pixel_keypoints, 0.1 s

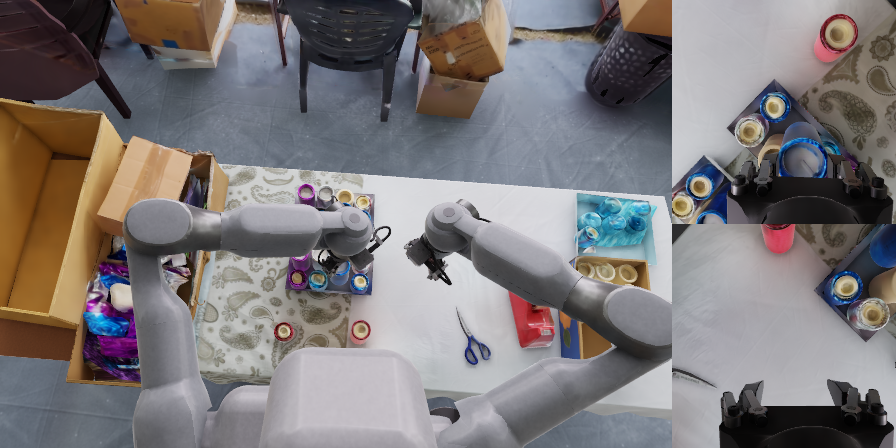R 217 112 1185, -1 36 93, -65 -71 26, 70. L 11 112 1172, -1 36 93, -76 60 -24, 49. Camera 1326, 1 -36 -93

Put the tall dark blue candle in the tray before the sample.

R592543500596585499570544501 L505545504498574506511557502
